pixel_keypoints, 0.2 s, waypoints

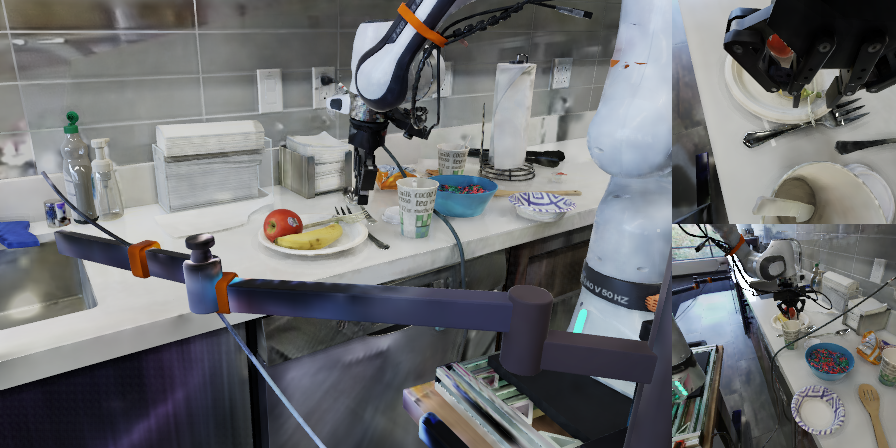R 53 -60 1113, -7 88 46, -12 -47 88, 38. Camera 415, 0 -94 -34

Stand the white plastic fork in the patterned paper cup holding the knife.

R530375500526466497521447502
